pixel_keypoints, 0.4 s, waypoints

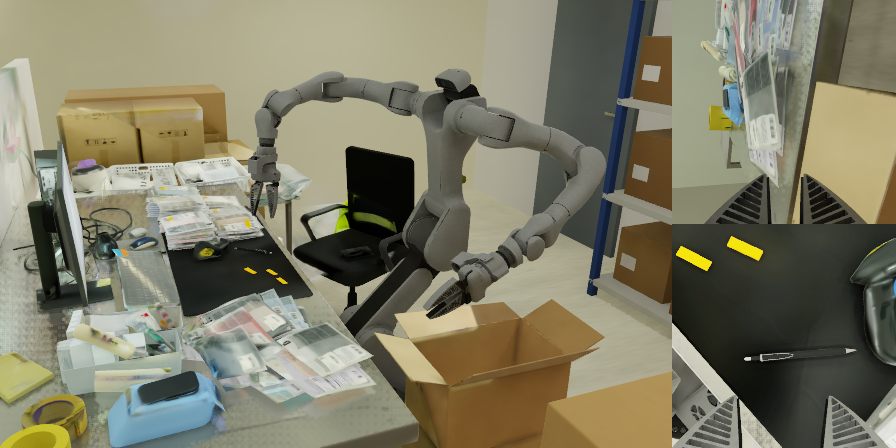R -261 -40 2150, -7 98 19, -92 -14 36, 64. L 245 223 1551, -82 50 -28, 29 78 56, 23. Base. Camera 841, 0 -94 -34

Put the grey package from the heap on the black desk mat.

R429434500439486499417481501 L629591500596635499592621501 B519500500
